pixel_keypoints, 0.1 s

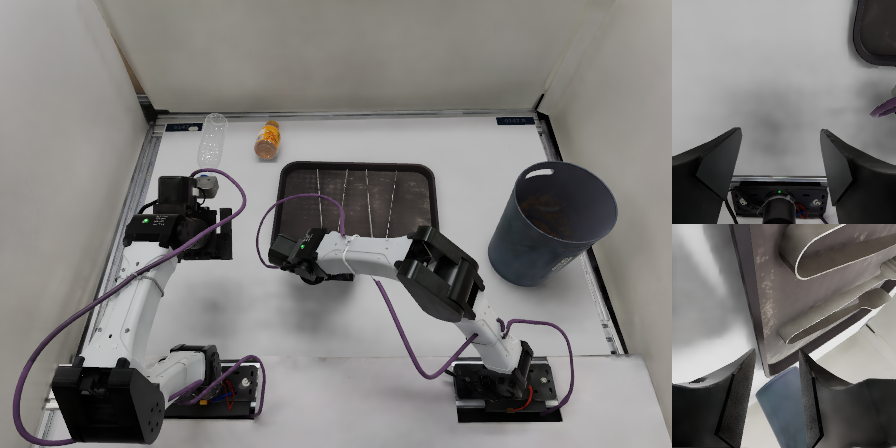R 39 76 1000, 26 -6 96, -2 -100 -6, 36. L -260 56 891, 2 3 100, 100 -2 -2, 72. Camera 945, -2 -52 -86

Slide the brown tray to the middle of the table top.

R522570405534578417533534416 L355543500397539500353541500
